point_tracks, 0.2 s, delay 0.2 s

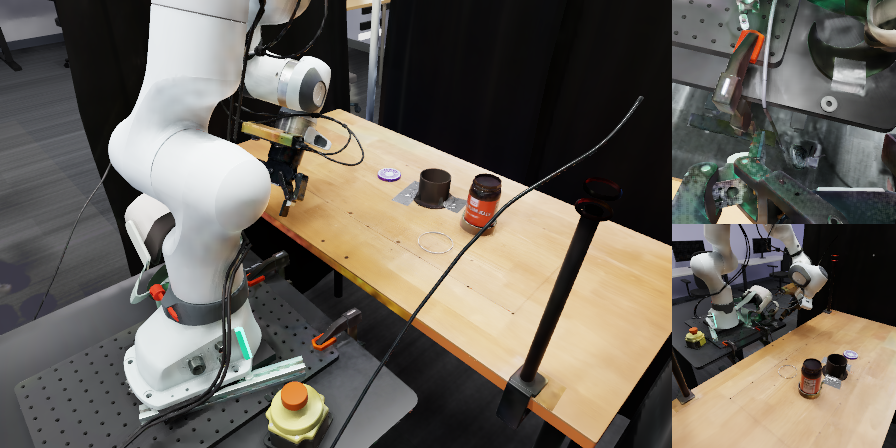R -156 -30 1078, -33 94 5, -82 -31 48, 88. Camera 674, 0 -81 -58
0: (283.9, 160.3, 1.072)
1: (285.2, 218.1, 1.052)
2: (249.4, 203.9, 1.104)

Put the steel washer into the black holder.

0: (277.3, 165.2, 1.080)
1: (275.8, 222.8, 1.061)
2: (241.4, 206.7, 1.112)
